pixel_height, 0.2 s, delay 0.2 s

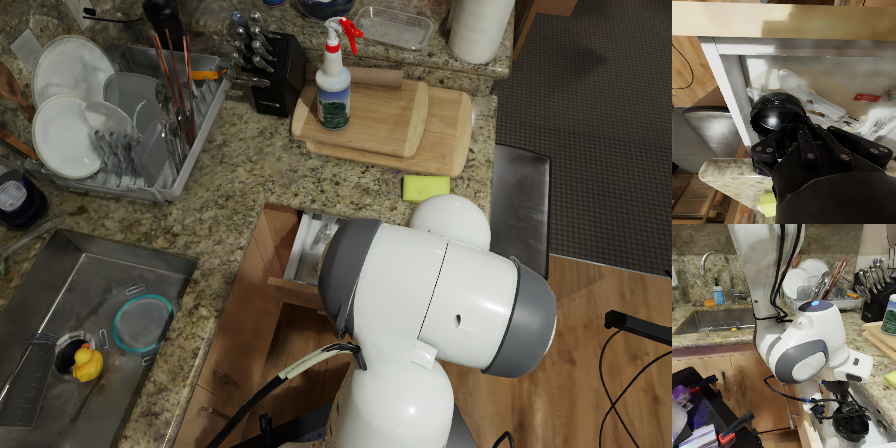R 158 977 450, 6 94 34, -98 -1 21, 9. Camera 1073, -1 87 50, 100 1 0

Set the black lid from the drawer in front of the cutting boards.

R409250183492501501491
